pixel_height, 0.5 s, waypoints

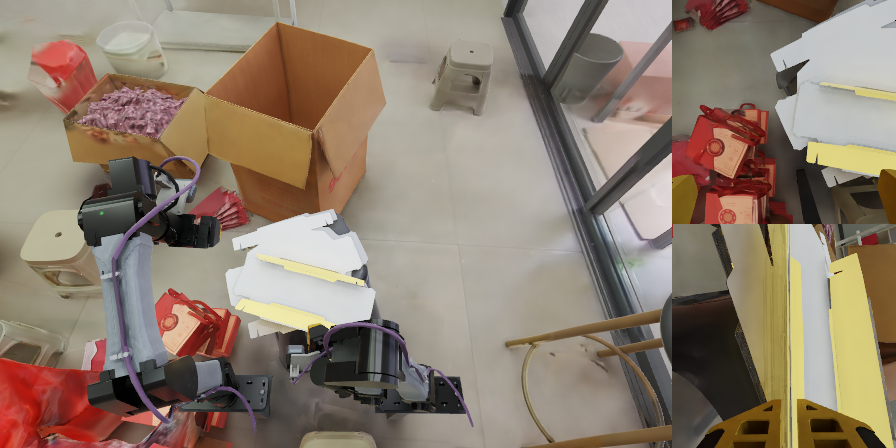R -73 917 262, -51 34 79, 12 -88 46, 3. L -314 626 385, 4 89 45, 100 0 -7, 93. Camera 1435, -1 84 54, 100 1 0

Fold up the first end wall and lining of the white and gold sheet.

R312330516500502499497 L189231808500500500501
